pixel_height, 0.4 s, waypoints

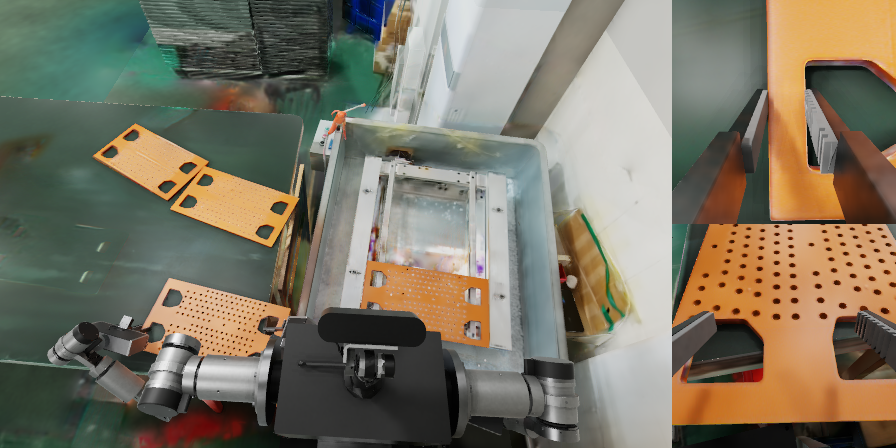R -213 1116 275, -77 60 20, 26 1 97, 82. L -604 1160 333, 12 88 46, 97 0 -26, 22. Camera 1177, 1 85 53, 100 -1 0

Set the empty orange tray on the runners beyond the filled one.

R263344051500499499499 L144328017500500500483
